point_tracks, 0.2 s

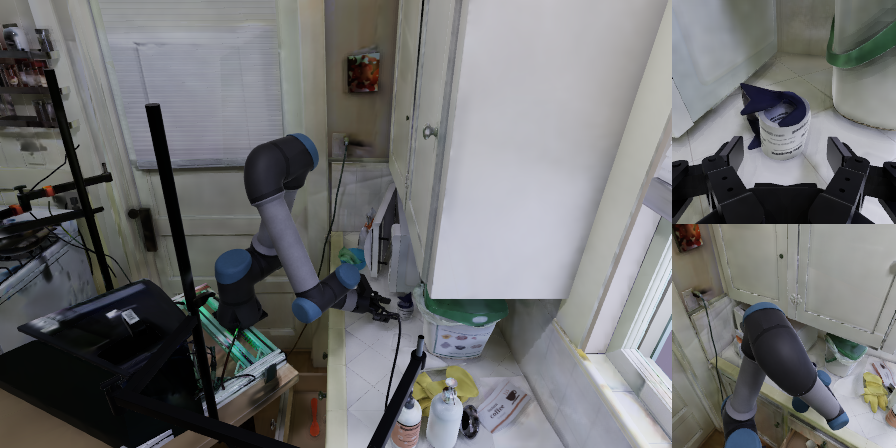R 188 285 1396, 88 26 40, 25 47 -85, 72. Camera 969, 0 -88 -48
0: (361.1, 302.1, 1.348)
1: (386.9, 300.1, 1.435)
2: (396.6, 317.6, 1.357)

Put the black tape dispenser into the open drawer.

0: (369.5, 303.6, 1.361)
1: (394.7, 301.7, 1.447)
2: (404.7, 319.1, 1.369)
